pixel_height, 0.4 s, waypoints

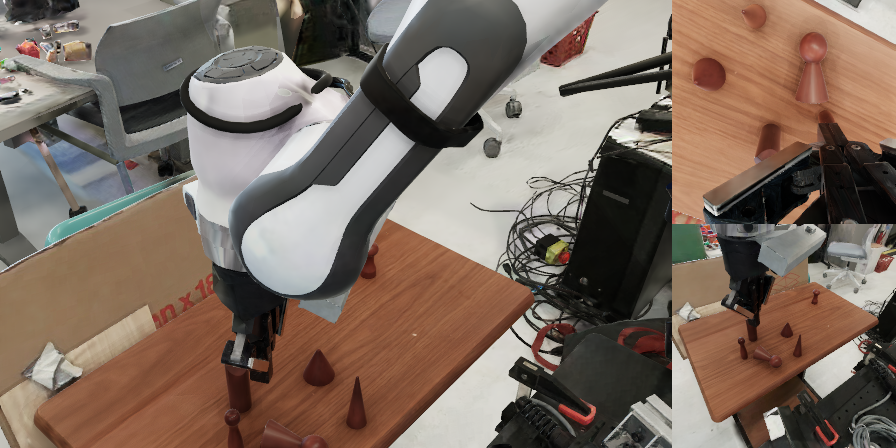R -78 575 541, -1 100 2, -25 2 -97, 2. Camera 703, 0 58 81, 100 0 0

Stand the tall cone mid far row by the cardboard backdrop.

R342350124498550500539
